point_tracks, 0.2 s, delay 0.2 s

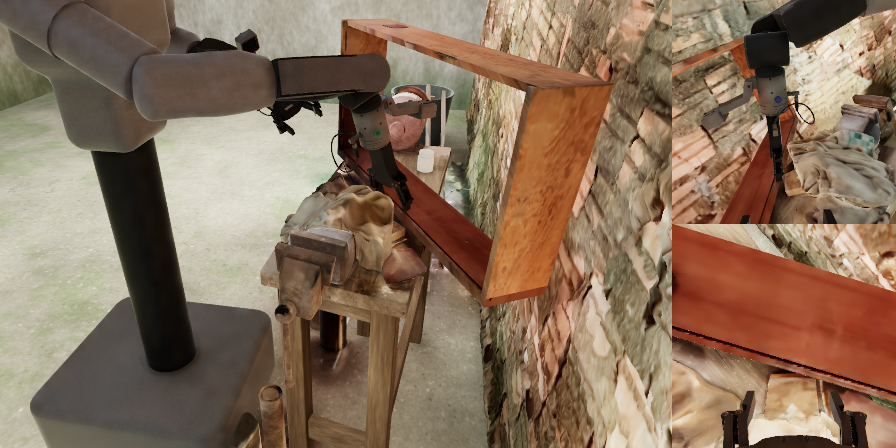R 114 -53 971, 27 73 63, 57 41 -71, 70. L -71 -228 1056, 64 57 -51, -75 61 -26, 70. Camera 516, 0 -87 -50
0: (380.0, 148.6, 0.895)
1: (378.3, 189.8, 1.003)
2: (407.6, 206.3, 0.938)
10: (272.4, 96.5, 1.118)
11: (287.9, 131.8, 1.045)
12: (319.4, 109.2, 1.068)

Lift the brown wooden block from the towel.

0: (382.1, 156.1, 0.903)
1: (376.9, 198.4, 1.008)
2: (405.7, 215.5, 0.943)
10: (272.4, 96.6, 1.118)
11: (287.8, 131.9, 1.045)
12: (319.4, 109.3, 1.068)
